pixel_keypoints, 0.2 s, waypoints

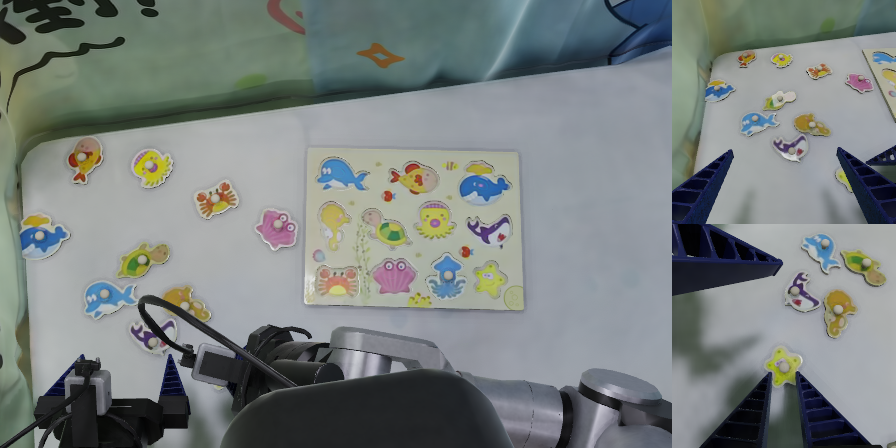R -135 189 1078, -60 8 79, 20 -95 25, 26. L -252 165 1008, -1 -66 75, 100 0 2, 103. Camera 1134, 0 -25 -97

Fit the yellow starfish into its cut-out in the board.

R443728517387748515397691516
